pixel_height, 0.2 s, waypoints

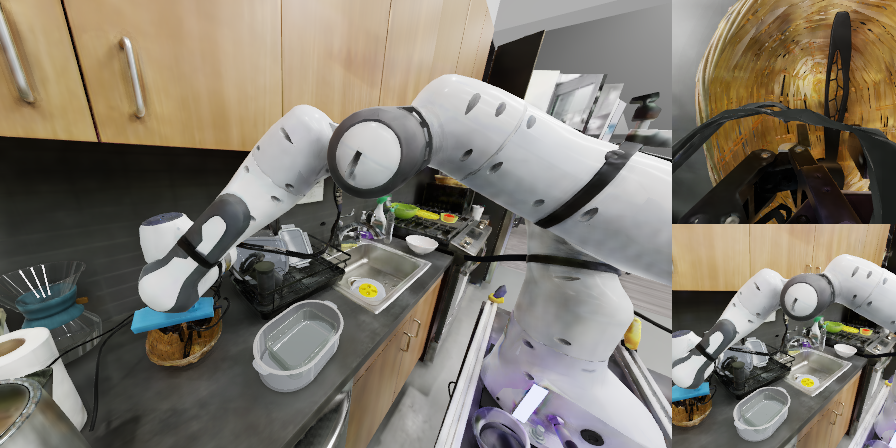R -358 485 446, -5 99 11, -92 0 -40, 35. Camera 640, 2 31 95, 100 -7 0

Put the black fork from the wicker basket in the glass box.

R191335152500499500501
